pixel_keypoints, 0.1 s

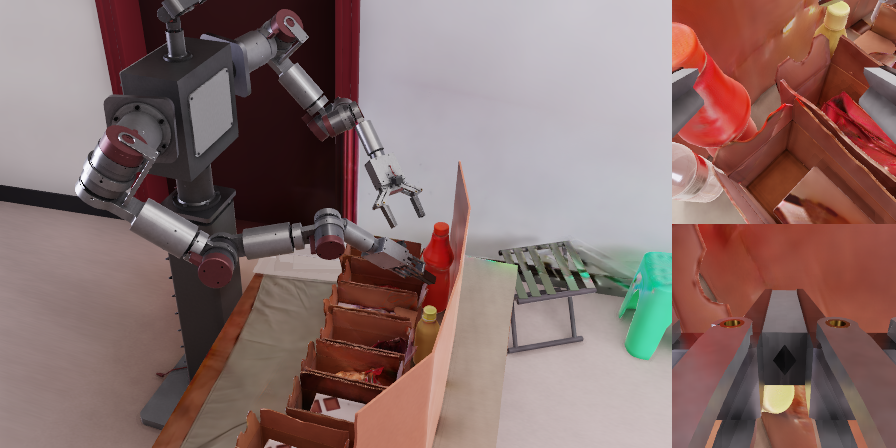R 239 141 1827, 74 43 51, 63 -19 -75, 0. L 200 -2 1935, 40 90 -17, -85 30 -45, 82. Camera 1393, 0 -83 -56

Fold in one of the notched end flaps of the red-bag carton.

R562558505591585505597584505 L554441500558507500587491500
